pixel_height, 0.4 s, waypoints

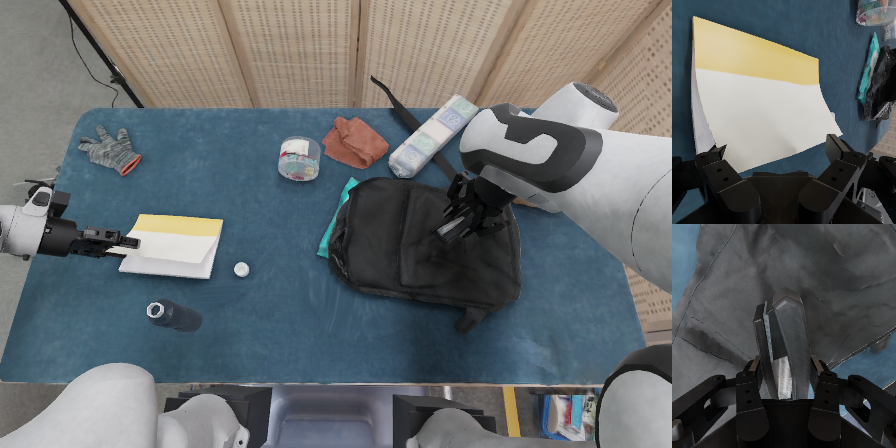R 248 700 281, -29 94 -17, 51 0 -86, 43. L -461 759 242, 71 70 3, 70 -71 2, 85. Camera 841, -1 93 37, 100 1 0

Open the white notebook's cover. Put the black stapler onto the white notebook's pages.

R461220153499500500460 L123223128499500500501
